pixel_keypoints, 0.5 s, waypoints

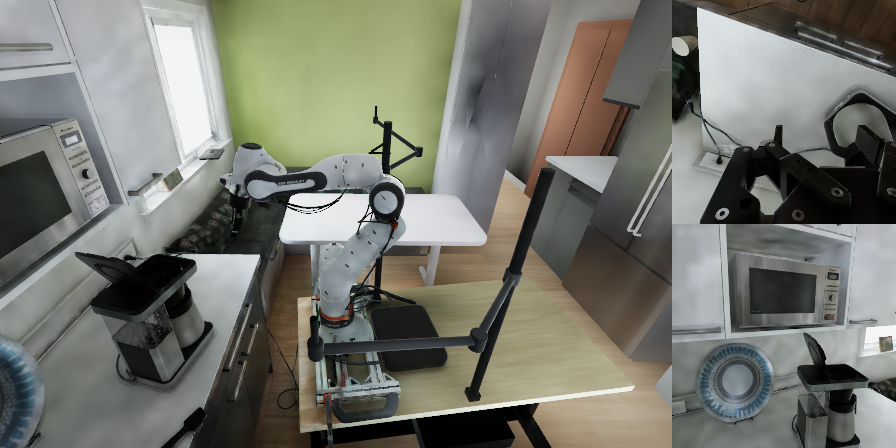R -389 20 1213, -33 80 50, 27 59 -76, 78. Camera 976, 0 -87 -50

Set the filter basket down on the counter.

R387470433379503426379524433
